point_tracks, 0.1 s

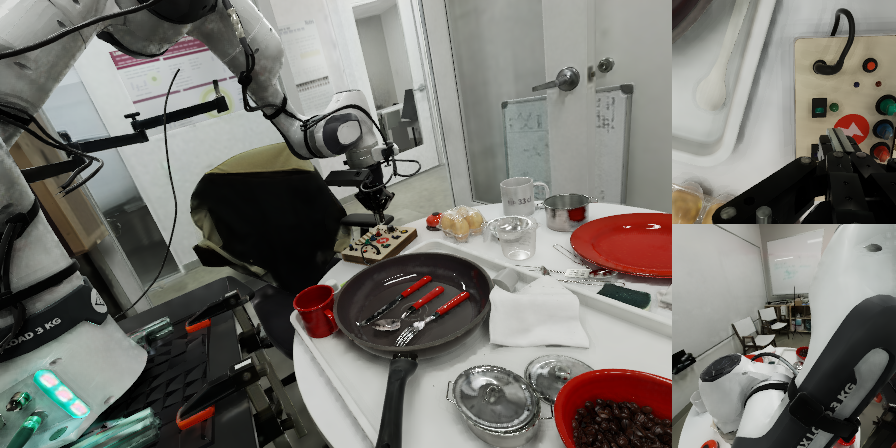R 123 -11 910, 29 88 39, -68 -10 72, 0. Camera 450, -28 -90 -34
0: (369.8, 179.5, 0.863)
1: (383.4, 220.2, 0.903)
2: (377.7, 219.5, 0.917)

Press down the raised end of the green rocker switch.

0: (375.2, 188.9, 0.886)
1: (389.2, 228.2, 0.923)
2: (383.6, 227.6, 0.938)
